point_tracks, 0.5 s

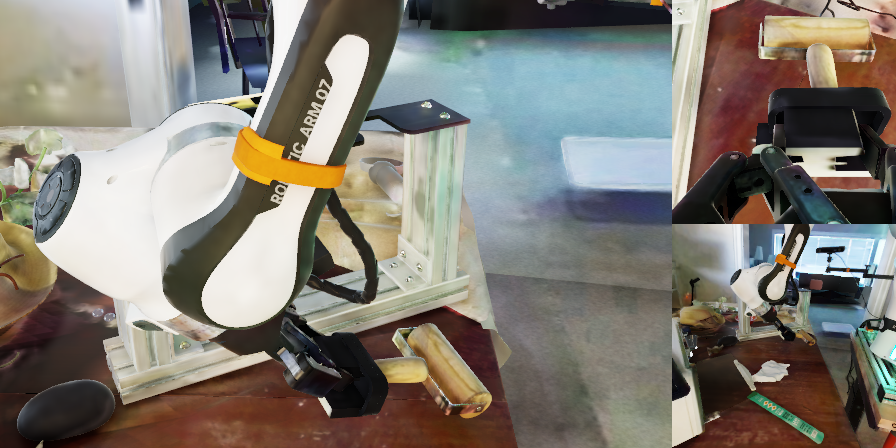R -7 139 806, 58 46 68, 43 54 -73, 55. Camera 610, 0 -88 -48
0: (252.1, 316.3, 0.724)
1: (314.1, 337.4, 0.833)
2: (345.4, 386.8, 0.778)

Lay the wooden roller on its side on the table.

0: (222.1, 370.2, 0.742)
1: (300.9, 388.0, 0.834)
2: (318.6, 407.0, 0.808)
